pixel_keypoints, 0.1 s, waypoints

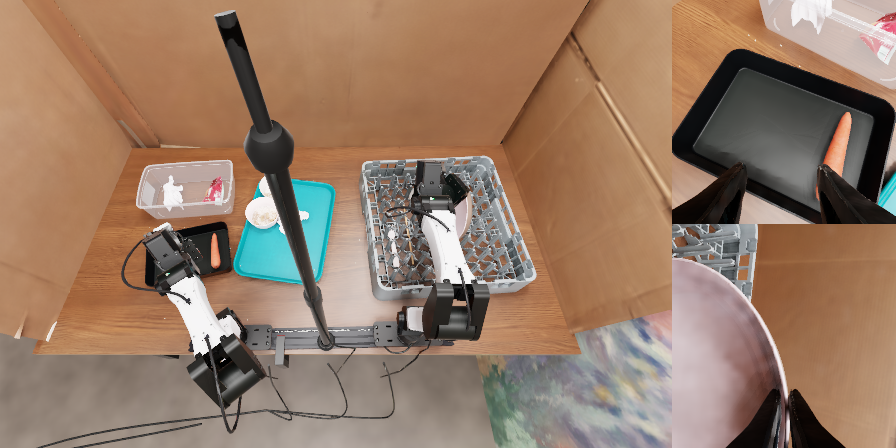R 360 -94 883, 81 -21 56, 37 -55 -75, 3. L -450 81 909, -44 -16 89, 80 -52 30, 42. Camera 1018, 1 -48 -88

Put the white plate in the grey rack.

R599465516624458510628453518 L344559500354534499335550501
